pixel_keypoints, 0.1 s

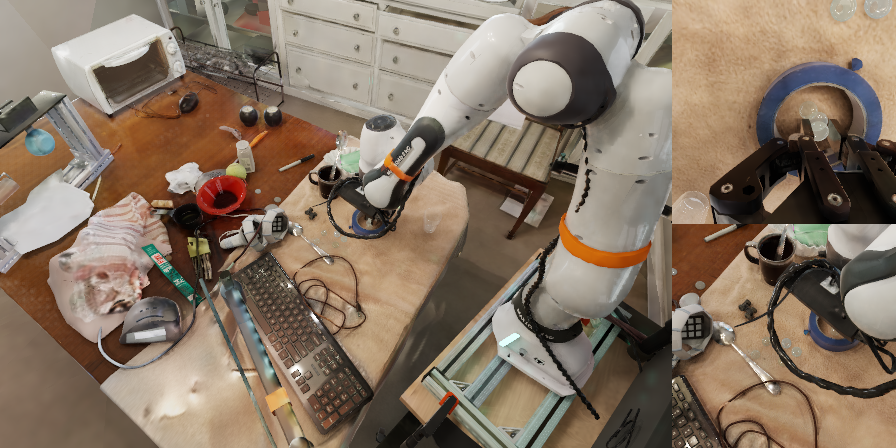R 102 -17 1095, 2 60 80, -71 -55 43, 18. Camera 888, 0 -61 -80

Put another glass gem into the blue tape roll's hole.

R539450501538495504533489497
